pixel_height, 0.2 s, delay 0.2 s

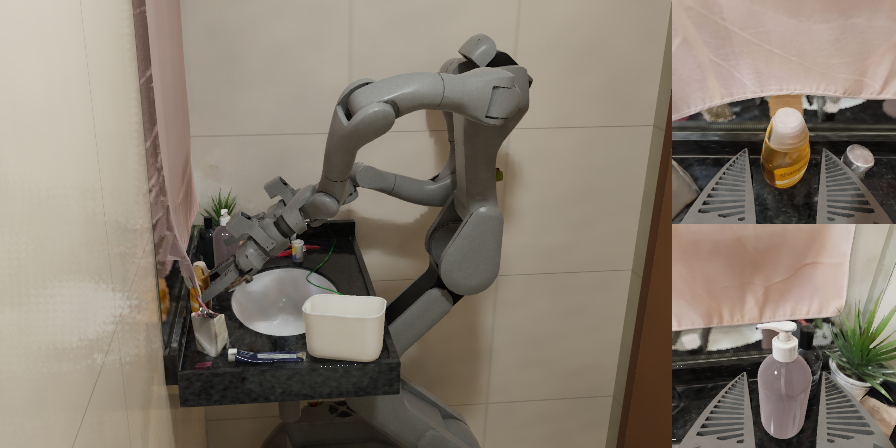R -288 735 1924, -90 43 3, 3 0 100, 92. L -318 764 1628, -78 62 -9, -11 0 99, 90. Camera 836, 0 34 94, 100 0 0

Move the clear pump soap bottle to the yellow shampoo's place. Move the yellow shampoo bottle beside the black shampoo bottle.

R225237096499500501499 L199295058500500499499
